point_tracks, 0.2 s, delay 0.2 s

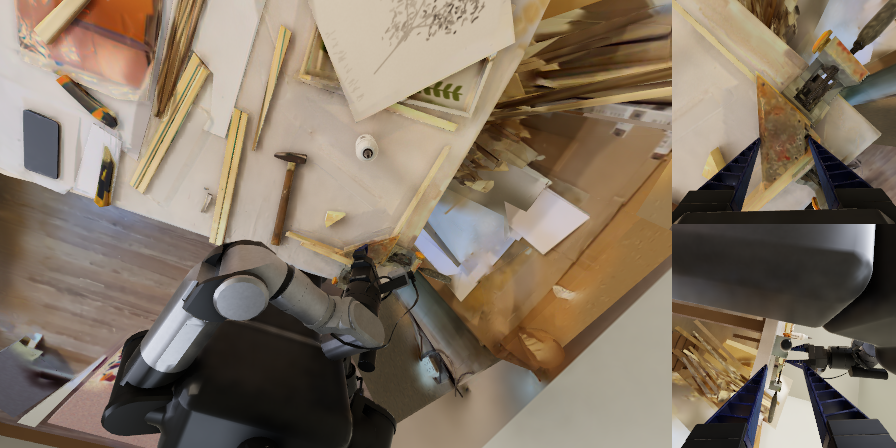R 6 335 942, -17 -96 -24, -22 28 -94, 51. L 98 93 830, 27 -48 83, 33 86 39, 73. Camera 769, 1 41 -91
0: (344.0, 360.4, 0.971)
1: (340.2, 322.2, 0.975)
2: (335.5, 335.8, 0.909)
10: (362.5, 285.0, 0.731)
11: (375.3, 270.1, 0.849)
12: (365.9, 243.4, 0.812)

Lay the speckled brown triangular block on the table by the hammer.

0: (344.0, 360.4, 0.971)
1: (340.1, 322.3, 0.975)
2: (335.5, 335.7, 0.909)
10: (360.0, 290.0, 0.704)
11: (372.2, 270.2, 0.818)
12: (364.4, 249.6, 0.790)
